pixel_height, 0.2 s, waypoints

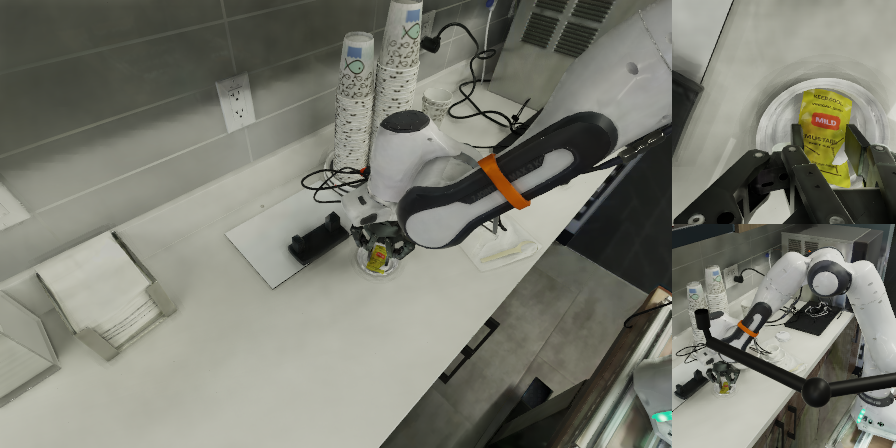R 112 606 441, 0 100 0, 93 0 -36, 36. Camera 620, 2 75 67, 100 -3 0

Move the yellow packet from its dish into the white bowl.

R379258016500500500464
